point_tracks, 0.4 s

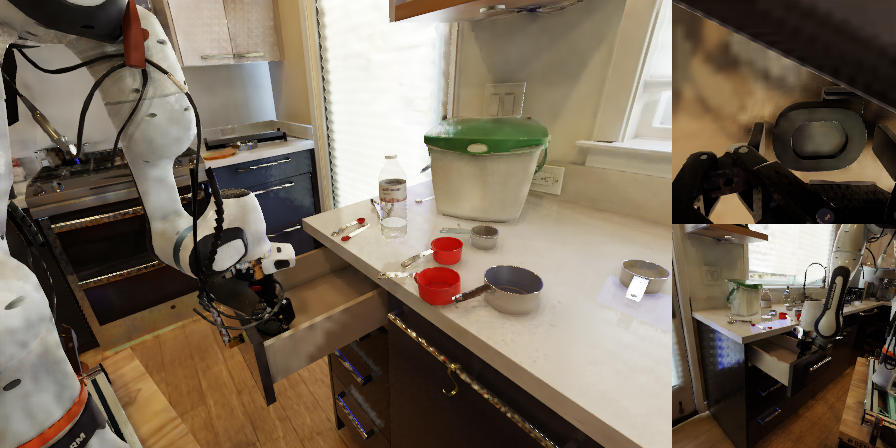R -150 241 770, 12 87 47, -84 -16 52, 81. Camera 372, -8 -91 -41
0: (260.1, 286.8, 0.713)
1: (288.4, 334.2, 0.744)
2: (256.6, 320.2, 0.796)

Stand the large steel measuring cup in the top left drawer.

0: (259.8, 269.6, 0.693)
1: (287.1, 319.0, 0.724)
2: (258.1, 306.1, 0.774)
